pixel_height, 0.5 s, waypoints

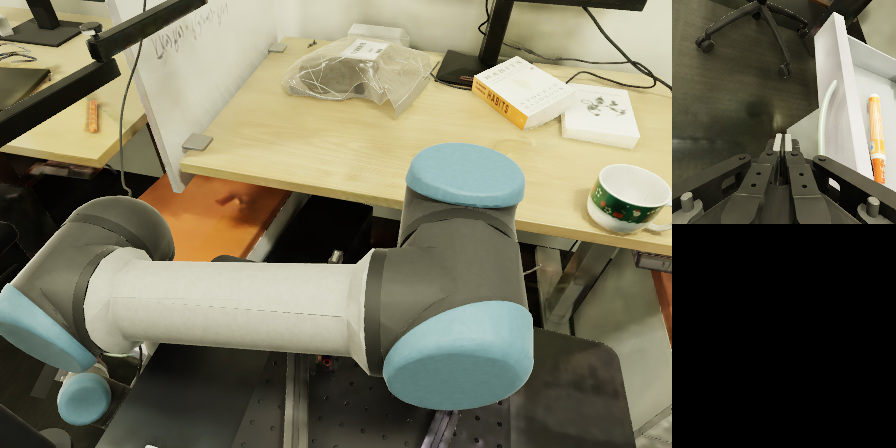R -549 905 456, -47 68 56, 32 -45 83, 1. Camera 1053, 0 71 71, 100 0 0

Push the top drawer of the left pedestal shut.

R092359158500500500499
